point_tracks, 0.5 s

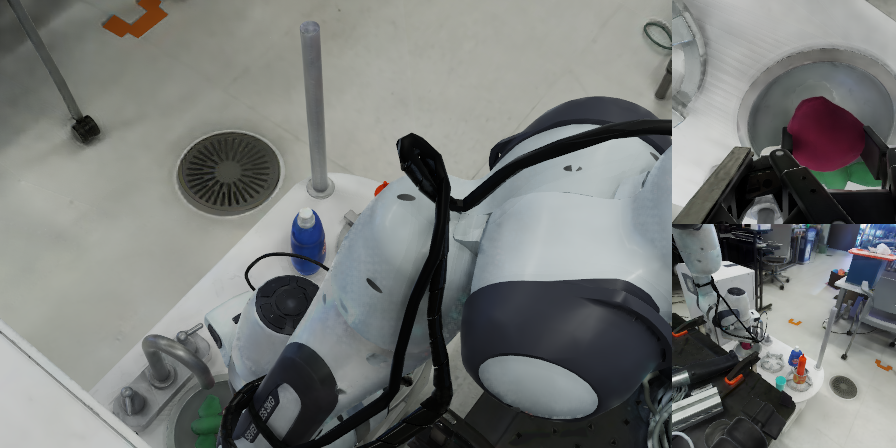R -113 247 1125, -20 50 84, -14 83 -53, 51. Camera 1146, 0 -53 -85
0: (260.3, 383.0, 1.024)
1: (253.4, 389.7, 1.144)
2: (242.6, 442.4, 1.106)

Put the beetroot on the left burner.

0: (277.3, 353.4, 1.025)
1: (266.1, 377.5, 1.134)
2: (261.6, 400.0, 1.118)
